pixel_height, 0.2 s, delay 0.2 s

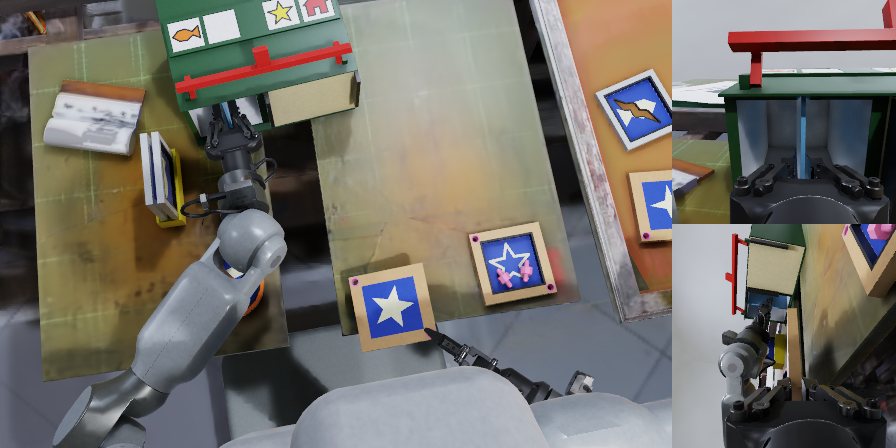R 147 1100 97, -81 12 57, 19 98 5, 14. L -190 1086 488, -25 22 94, 97 0 25, 15. Camera 1153, 0 97 24, 100 0 0

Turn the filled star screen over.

R428333034497536518486 L222096067500500500501
